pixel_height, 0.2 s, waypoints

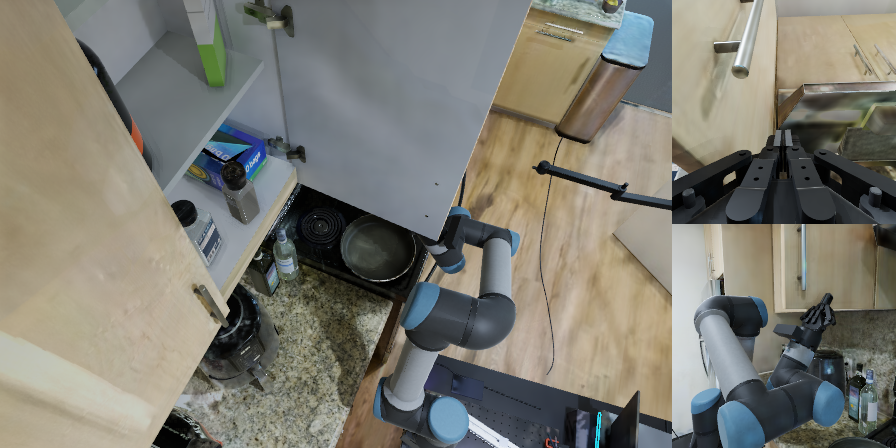R 188 994 655, -53 -82 23, 39 1 92, 1. Camera 1603, 0 86 50, 100 0 0

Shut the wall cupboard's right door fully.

R407203609500500500499
